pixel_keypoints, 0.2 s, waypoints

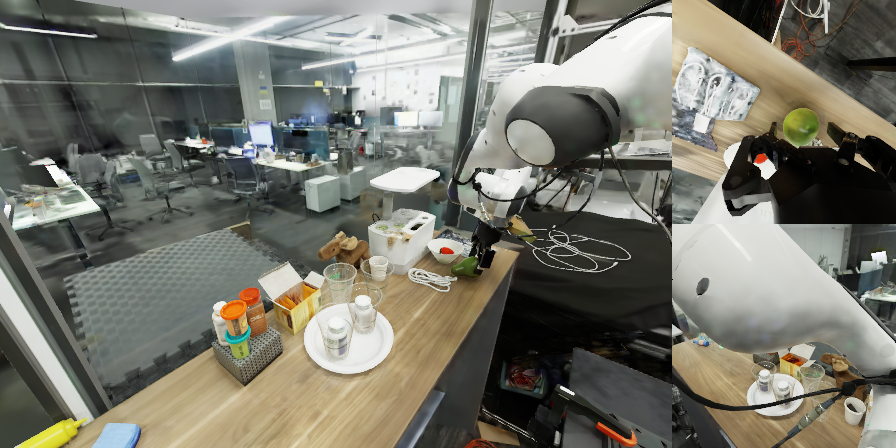R 451 136 899, -8 87 49, -23 46 -86, 82. Camera 541, -5 -92 -40

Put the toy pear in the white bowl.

R648517515632550512637574524
